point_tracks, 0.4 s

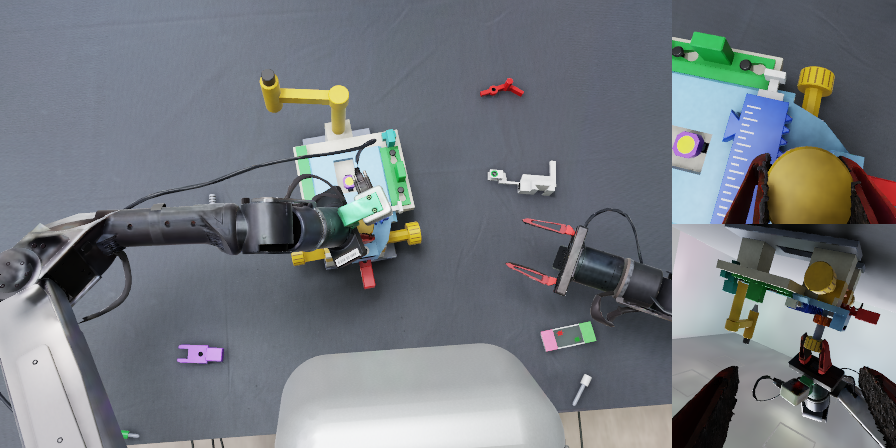R 293 32 913, -90 -32 29, -31 95 5, 63. L 41 4 905, 55 -1 84, 37 90 -23, 38. Camera 1035, 0 -26 -97
0: (604.6, 270.9, 0.878)
1: (533.5, 219.4, 0.911)
2: (515.8, 270.0, 0.915)
10: (318.0, 228.4, 0.805)
11: (369.9, 243.9, 0.899)
12: (355.8, 210.0, 0.912)

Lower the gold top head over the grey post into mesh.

0: (604.7, 270.8, 0.878)
1: (533.6, 219.3, 0.911)
2: (515.8, 270.0, 0.915)
10: (316.6, 223.2, 0.809)
11: (368.9, 243.2, 0.900)
12: (358.6, 210.4, 0.913)
